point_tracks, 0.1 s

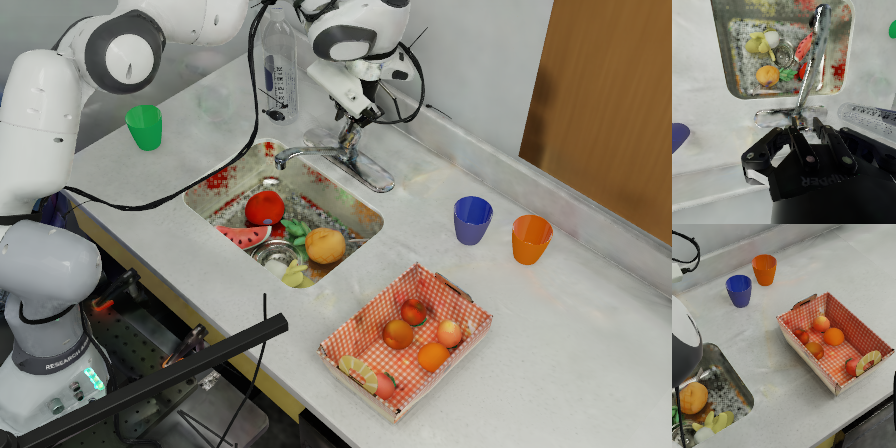R 21 -206 1681, -22 54 82, -69 -67 26, 33. Camera 1288, 0 -66 -75
0: (360.5, 81.1, 1.584)
1: (355.5, 129.9, 1.675)
2: (337.1, 112.9, 1.688)

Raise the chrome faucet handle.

0: (361.3, 80.3, 1.581)
1: (364.6, 135.3, 1.668)
2: (332.4, 105.2, 1.694)
